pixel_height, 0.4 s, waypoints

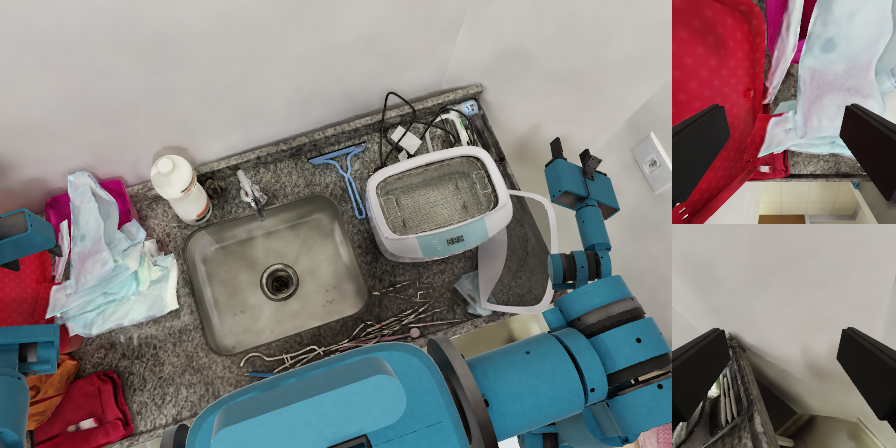R 510 1088 514, 6 33 94, 92 35 -18, 72. L -554 983 248, 0 100 1, 94 -1 33, 72. Camera 1241, 0 95 30, 100 0 0

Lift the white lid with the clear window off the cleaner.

R580180115497481532500 L035257258500500500500
